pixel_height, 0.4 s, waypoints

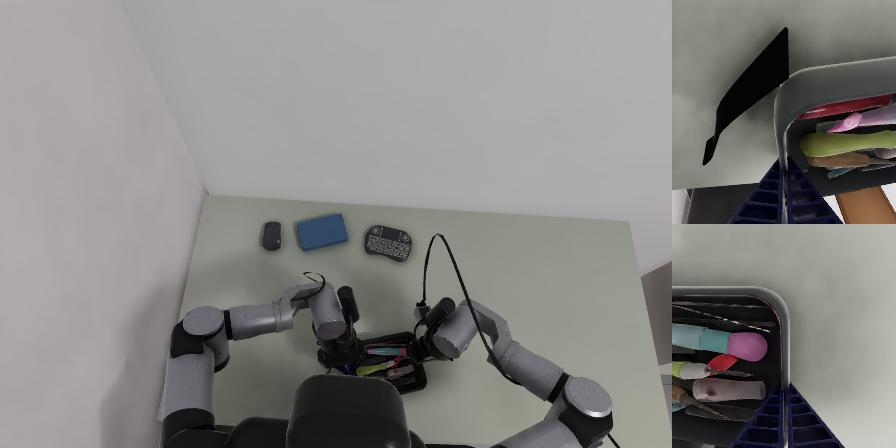R 237 1285 179, -17 98 -4, 96 17 20, 5. L 49 1287 146, 22 91 -34, 97 -17 18, 5. Camera 1336, 1 91 40, 100 -1 0

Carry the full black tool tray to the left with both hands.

R381348075500517500495 L309350072500517500495
